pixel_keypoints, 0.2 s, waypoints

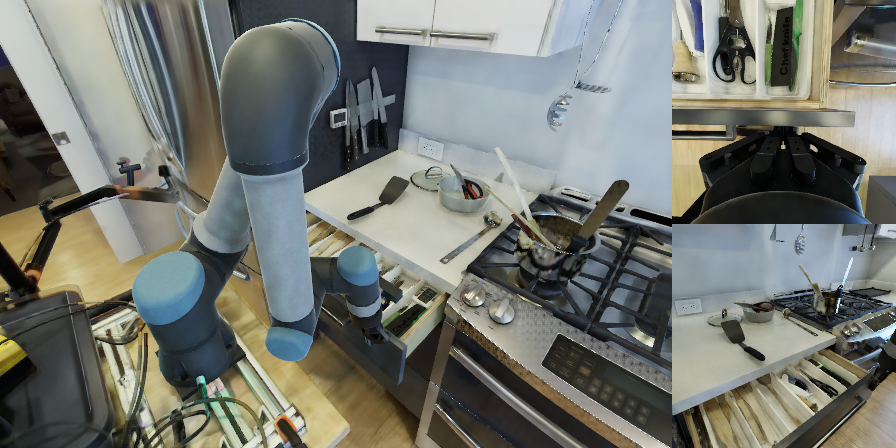R 86 286 825, 15 74 66, 69 40 -60, 1. Camera 641, -3 -82 -58

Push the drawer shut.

R532627510535664506539670511
